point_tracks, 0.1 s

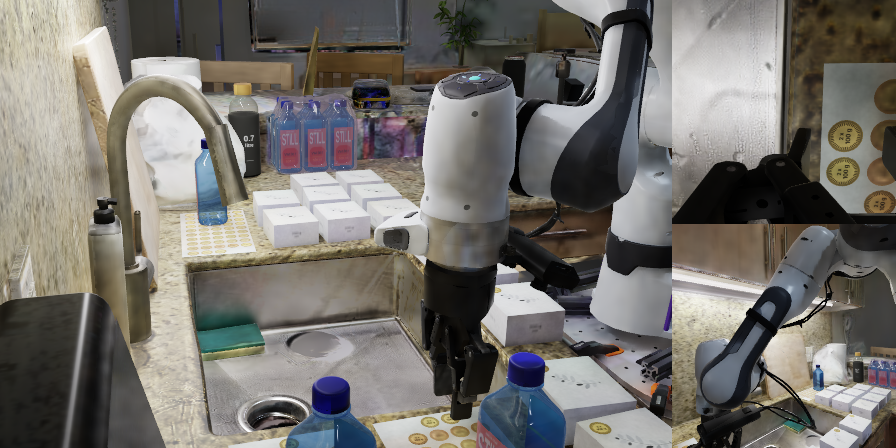R 127 190 791, -1 95 31, 26 30 -91, 40. Camera 459, 0 -95 -32
0: (459.5, 297.4, 0.753)
1: (441.9, 384.6, 0.818)
2: (464.6, 413.6, 0.764)

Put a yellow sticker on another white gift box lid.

0: (458.1, 305.4, 0.754)
1: (441.5, 391.8, 0.819)
2: (464.1, 421.2, 0.765)
